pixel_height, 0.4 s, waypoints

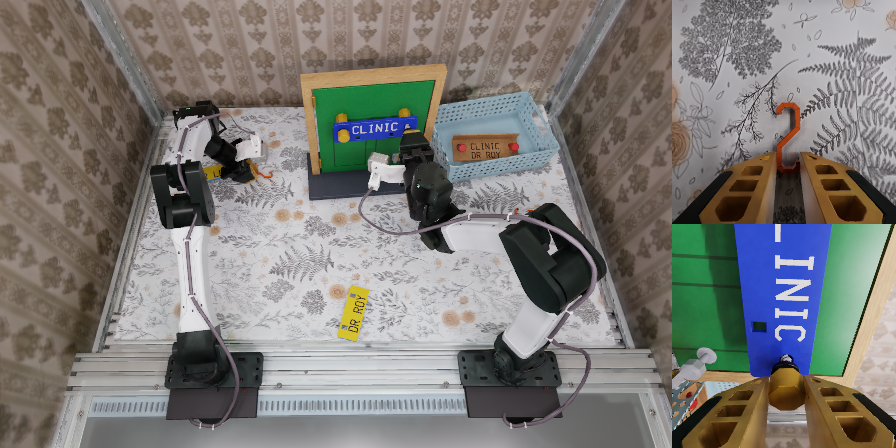R 138 724 621, -7 1 100, -7 -100 0, 24. L -250 937 693, 52 85 4, 7 1 -100, 17. Camera 950, -3 87 49, 100 3 0

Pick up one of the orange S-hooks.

R409137227497499547476 L253174012500502503483
